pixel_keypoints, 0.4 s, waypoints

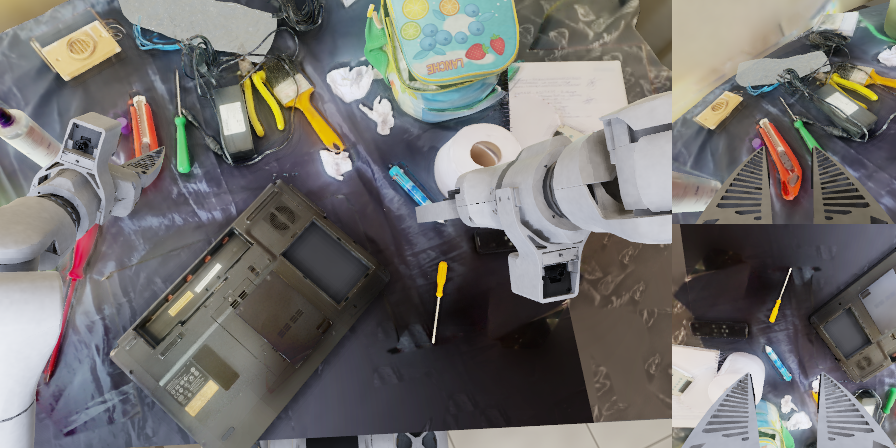R 156 -20 617, -14 3 99, -98 15 -14, 86. L -303 -118 734, 0 -45 89, 93 33 16, 56. Camera 781, 4 -28 -96

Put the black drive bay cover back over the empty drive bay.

R619499501618491503541530495 L237388486303383496252352498
